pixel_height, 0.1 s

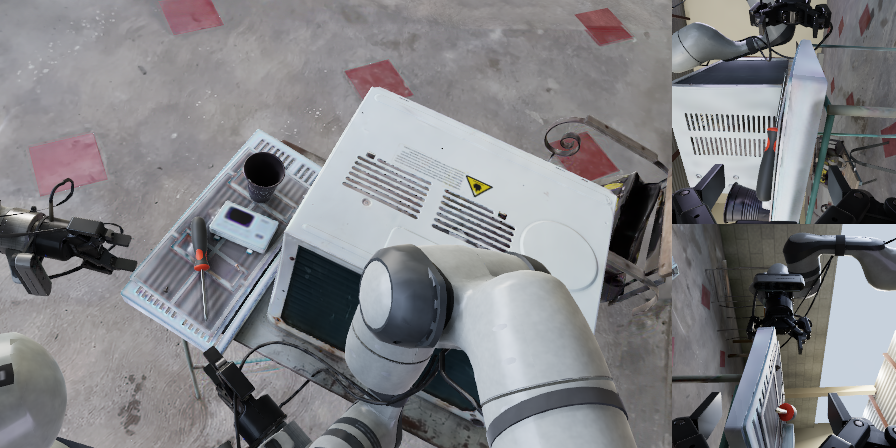R -87 973 312, -70 -5 72, 6 -100 -2, 88. L -242 969 497, 99 2 -16, -2 100 -4, 88. Camera 1007, 12 85 52, 99 -14 0

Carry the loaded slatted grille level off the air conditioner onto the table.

R204362036500501500500 L128254040500500500501
